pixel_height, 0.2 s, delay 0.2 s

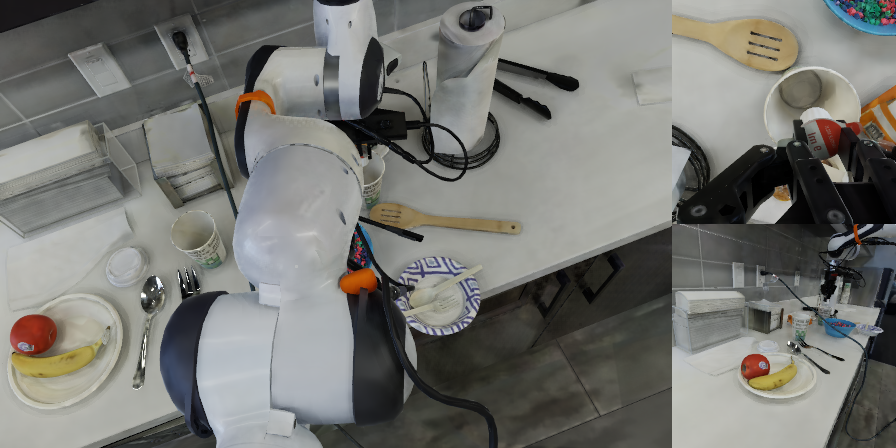R -50 793 592, 0 100 -1, -100 0 -4, 27. Camera 954, -11 87 49, 99 12 0

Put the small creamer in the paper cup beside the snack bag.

R361161136500500500473
